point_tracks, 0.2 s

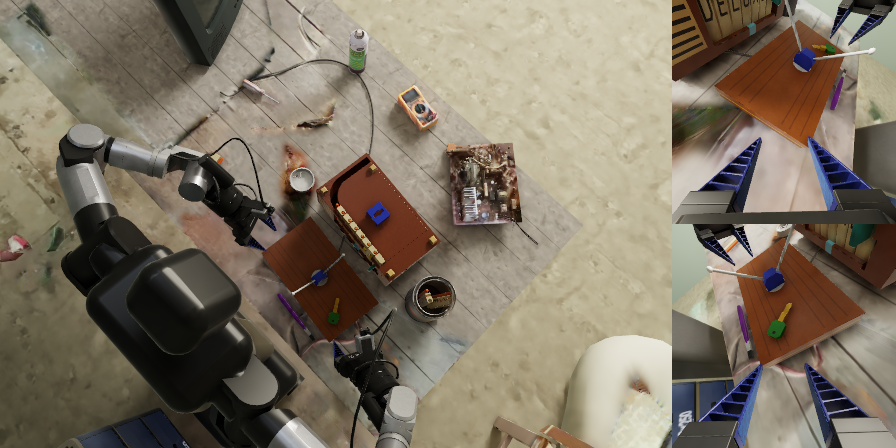R 27 316 1367, -41 -45 79, 91 -19 37, 62. L -191 42 1432, 60 59 54, -35 80 -48, 69. Camera 1451, -1 -22 -97
0: (366.3, 370.9, 1.272)
1: (332.0, 344.9, 1.352)
2: (359.4, 336.6, 1.382)
10: (239.1, 213.6, 1.367)
11: (262.4, 251.8, 1.411)
12: (275.3, 226.1, 1.454)

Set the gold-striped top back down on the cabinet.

0: (365.6, 369.4, 1.276)
1: (331.4, 343.6, 1.356)
2: (358.8, 335.3, 1.386)
10: (240.2, 215.4, 1.370)
11: (263.3, 253.5, 1.414)
12: (276.2, 227.7, 1.457)
